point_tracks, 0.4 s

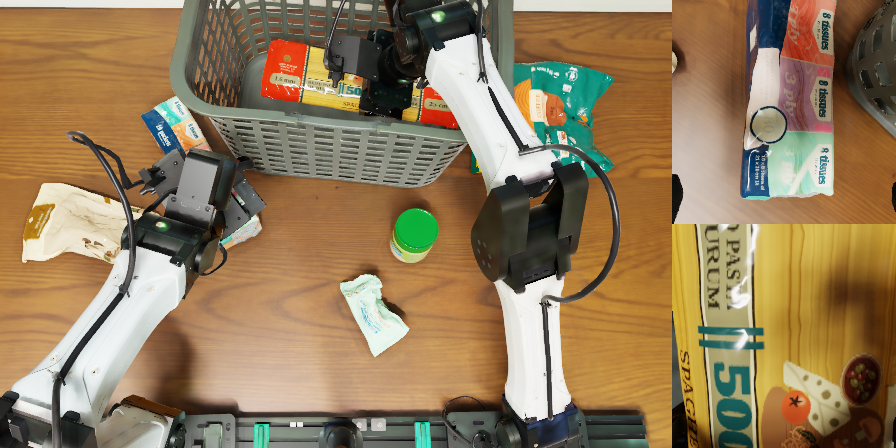R 52 -213 886, -33 3 94, 12 -99 8, 79. L -180 -18 833, -9 -19 98, 81 -58 -4, 102. Camera 902, 3 -33 -94
0: (404.2, 63.3, 0.773)
1: (365.9, 117.5, 0.882)
2: (373.1, 55.4, 0.890)
10: (201.0, 228.1, 0.716)
11: (246.0, 187.0, 0.831)
12: (178.5, 236.1, 0.835)

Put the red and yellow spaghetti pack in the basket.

0: (381.6, 97.7, 0.835)
1: (357.3, 144.2, 0.942)
2: (360.5, 111.3, 0.956)
10: (200.8, 228.0, 0.716)
11: (245.6, 187.0, 0.831)
12: (178.4, 236.0, 0.835)
